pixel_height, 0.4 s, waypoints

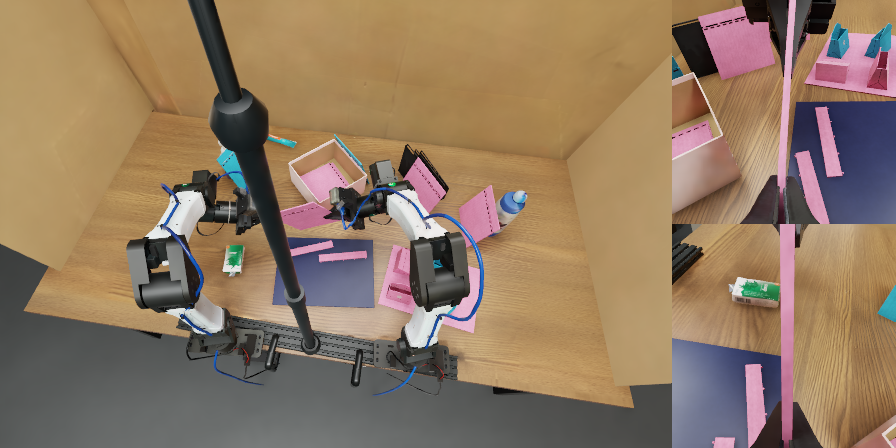R -11 820 454, -89 46 -1, -8 -12 99, 3. L -160 801 444, 93 34 11, 8 11 -99, 4. Camera 1003, 1 89 46, 100 -1 0

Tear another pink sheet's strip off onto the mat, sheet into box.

R328216183500501500497 L271215207500500502496
